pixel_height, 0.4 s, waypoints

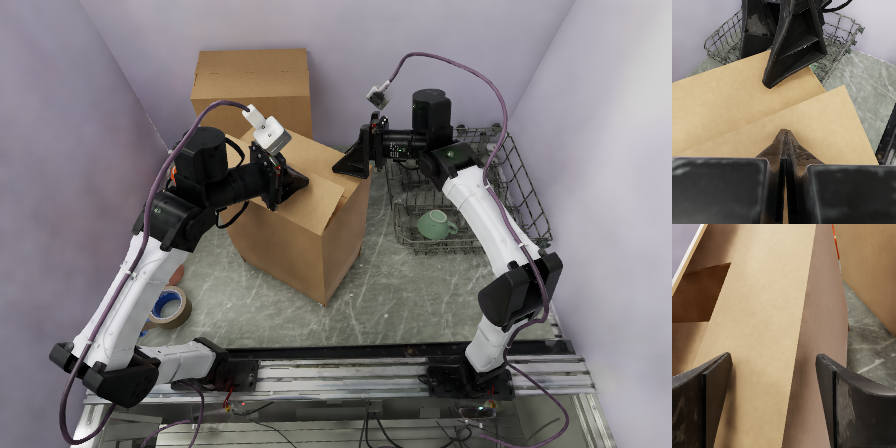R 16 576 543, -95 20 25, 31 39 87, 70. L -61 529 447, 82 22 53, 54 -1 -84, 0. Camera 956, 0 83 55, 100 0 0

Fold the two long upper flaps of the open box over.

R343159380500500500501 L305188399497501507500
